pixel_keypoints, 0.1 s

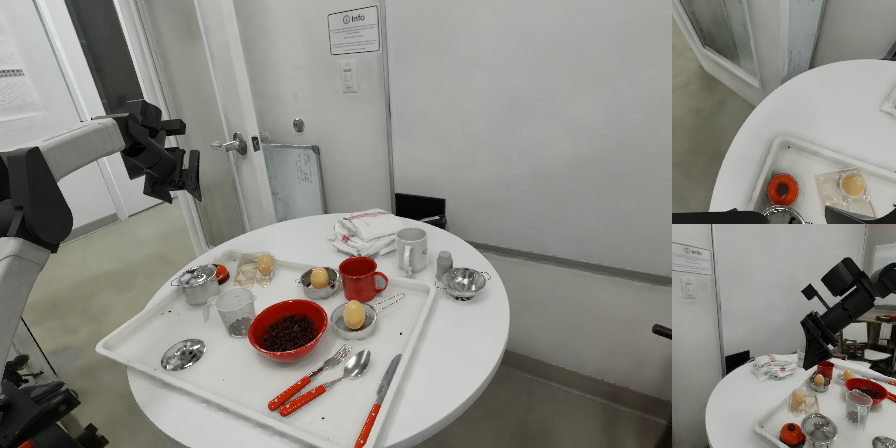R -368 -60 905, 14 28 95, 99 -6 -13, 74. Camera 560, -12 -89 -43

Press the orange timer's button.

done
